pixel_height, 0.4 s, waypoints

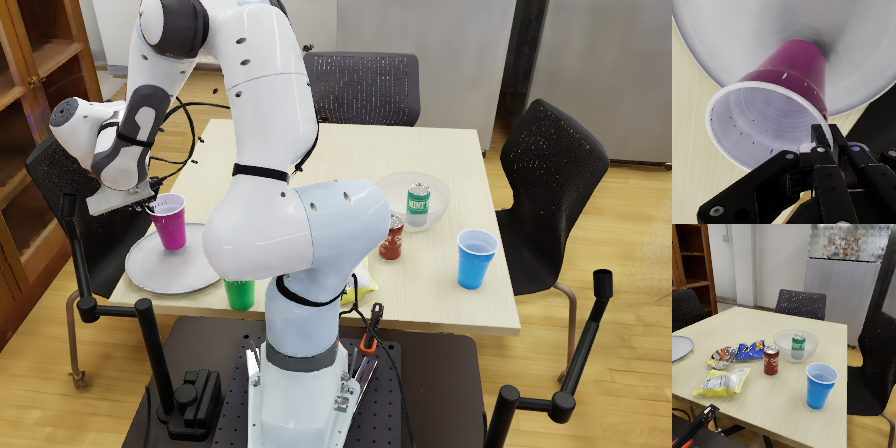R -441 793 1125, 20 90 37, -93 30 -21, 6. Camera 919, 0 60 80, 100 0 0

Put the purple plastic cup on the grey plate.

R149212117501501502499
